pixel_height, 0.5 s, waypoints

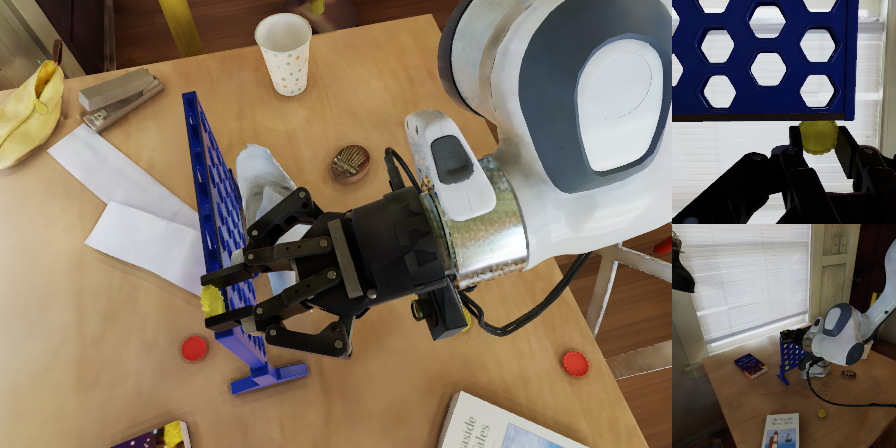R -90 325 94, -95 20 -24, 24 0 -97, 31. Camera 587, -1 90 44, 100 1 0

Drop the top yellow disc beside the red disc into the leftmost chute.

R220299262500500500470
